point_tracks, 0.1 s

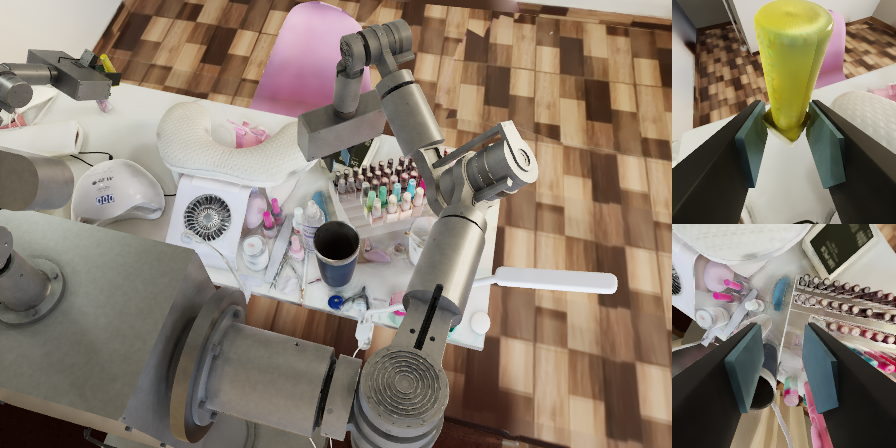R 3 -124 1006, -8 44 89, 90 -36 26, 29. L -522 -343 1200, 40 -25 88, 83 50 -24, 30. Camera 1049, 0 -51 -86
0: (342.8, 121.3, 0.898)
1: (326.0, 164.0, 0.999)
2: (348.6, 155.6, 1.012)
10: (64.2, 74.9, 1.094)
11: (117.0, 80.0, 1.194)
12: (101.3, 70.6, 1.206)

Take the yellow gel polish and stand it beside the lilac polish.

0: (355.4, 126.9, 0.906)
1: (340.9, 173.0, 1.003)
2: (359.6, 159.8, 1.019)
10: (58.0, 72.7, 1.127)
11: (105.0, 74.8, 1.231)
12: (95.7, 70.6, 1.237)
